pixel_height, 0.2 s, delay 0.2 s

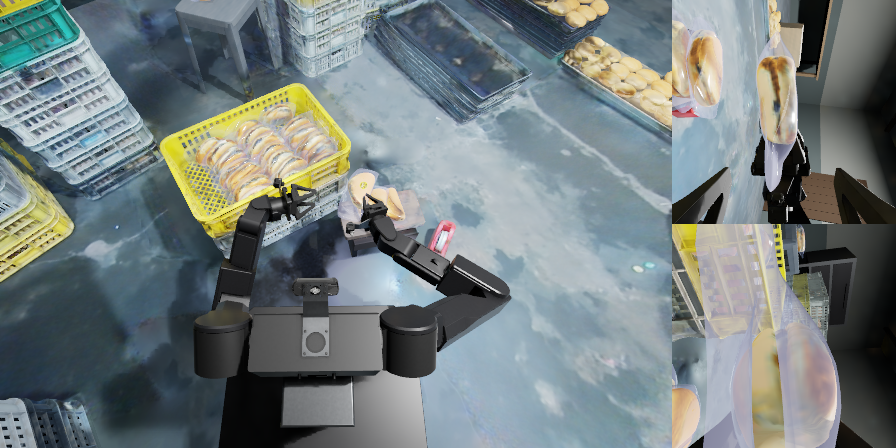R 89 993 610, -38 8 92, 7 -99 11, 36. L -80 966 596, 94 14 33, 11 -99 10, 67. Camera 1445, 0 89 46, 100 0 0

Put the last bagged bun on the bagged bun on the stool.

R376199425496494497499 L312199481501500499501
